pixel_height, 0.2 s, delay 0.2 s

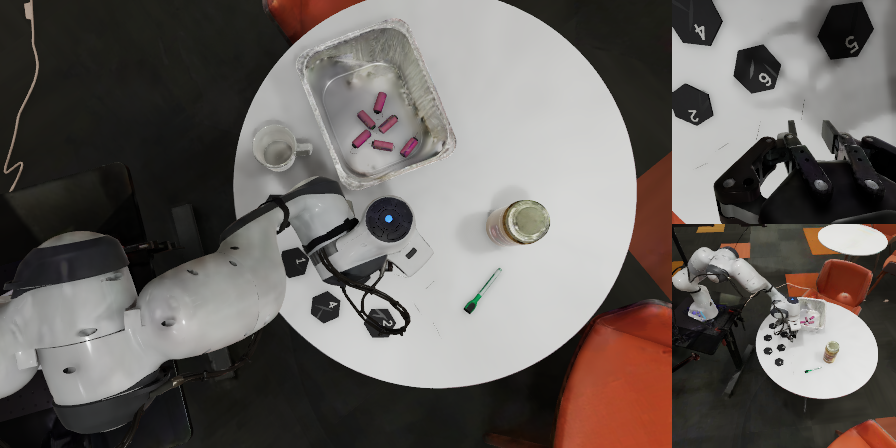R 99 1131 70, 6 100 -3, 1 3 100, 37. Camera 1207, 0 100 9, 100 0 0

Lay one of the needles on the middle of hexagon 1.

R386241052503494507499
